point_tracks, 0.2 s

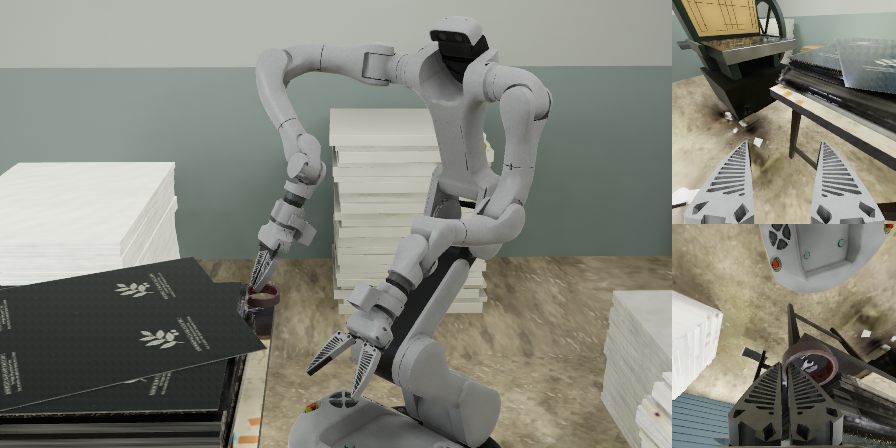R -210 163 1988, -41 90 11, 49 32 -81, 9. L -7 328 1560, -56 78 -30, -70 -25 66, 119. Base. Camera 880, 0 -94 -34
0: (274.5, 244.8, 1.974)
1: (254.0, 283.6, 2.000)
2: (258.5, 288.0, 1.976)
10: (364.1, 335.0, 1.596)
11: (309.7, 369.9, 1.606)
12: (356.7, 396.0, 1.514)
base: (0.000, 0.000, 0.000)

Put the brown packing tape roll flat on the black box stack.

0: (279.7, 232.9, 1.977)
1: (259.9, 272.5, 1.999)
2: (263.0, 275.4, 1.983)
10: (364.2, 335.1, 1.596)
11: (309.8, 370.0, 1.606)
12: (356.8, 396.1, 1.514)
